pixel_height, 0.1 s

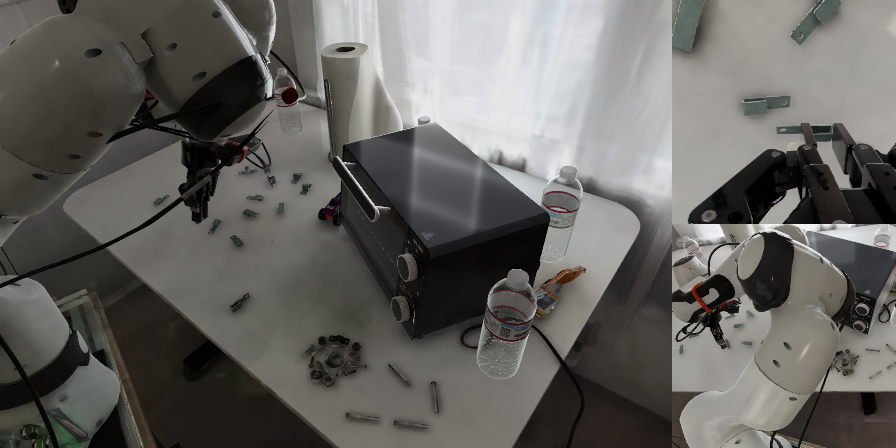R -350 585 802, -20 95 -24, -19 -28 -94, 21. Camera 647, -5 62 78, 100 9 0

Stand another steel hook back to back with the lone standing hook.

R203223068490509469480
